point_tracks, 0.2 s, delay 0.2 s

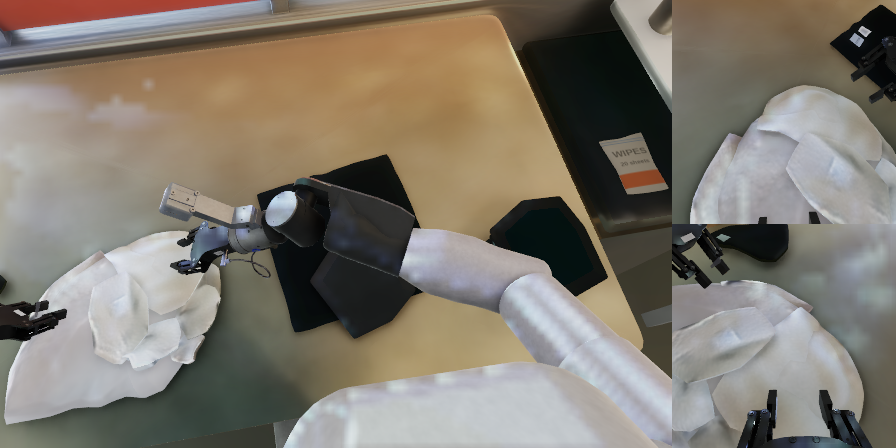R -275 53 770, -83 24 50, 8 -84 54, 38. L -479 145 715, 40 -10 91, 89 30 -35, 38. Camera 840, 0 -40 -92
0: (229.5, 238.5, 0.710)
1: (177.9, 268.2, 0.754)
2: (186.6, 239.8, 0.785)
10: (-38.0, 335.3, 0.605)
11: (59.5, 317.7, 0.704)
12: (36.7, 304.5, 0.725)

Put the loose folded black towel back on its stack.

0: (266.1, 216.7, 0.675)
1: (214.6, 259.1, 0.719)
2: (218.7, 223.3, 0.754)
10: (-54.9, 323.6, 0.560)
11: (54.3, 310.1, 0.653)
12: (34.1, 288.3, 0.675)
